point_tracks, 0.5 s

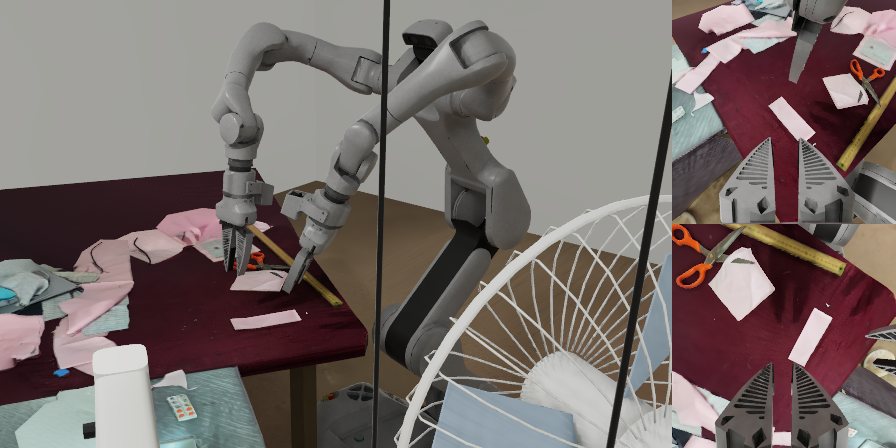R -241 104 1763, -9 96 25, 73 23 -64, 32. L -98 132 1686, -40 80 45, 34 -33 88, 46. Base. Camera 828, 0 -94 -34
0: (238.0, 218.8, 1.733)
1: (228.5, 264.3, 1.780)
2: (242.4, 270.2, 1.746)
10: (313.2, 240.2, 1.632)
11: (298.7, 275.8, 1.715)
12: (287.5, 287.4, 1.657)
base: (0.000, 0.000, 0.000)

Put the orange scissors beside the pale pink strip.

0: (236.9, 217.3, 1.732)
1: (227.4, 262.6, 1.779)
2: (241.0, 268.7, 1.745)
10: (312.2, 238.7, 1.626)
11: (298.1, 274.4, 1.710)
12: (286.0, 286.1, 1.650)
